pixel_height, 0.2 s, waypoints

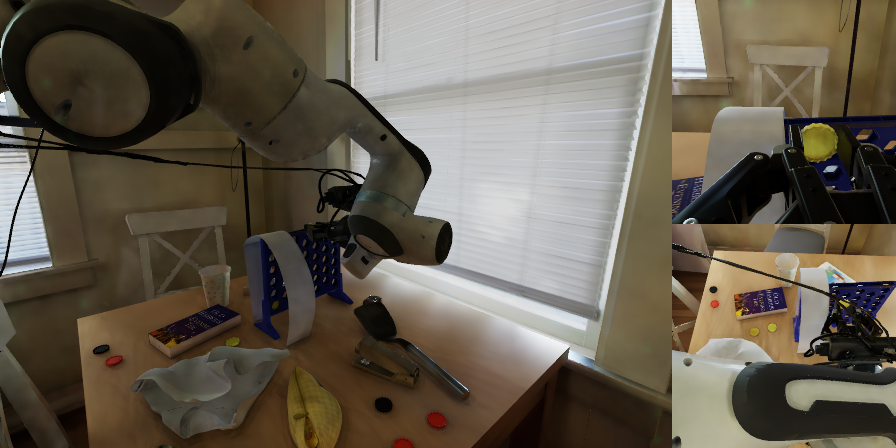R -53 190 777, -67 9 73, 74 0 68, 31. Camera 461, 0 23 97, 100 1 0

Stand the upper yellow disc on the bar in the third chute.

R303224274499500499469
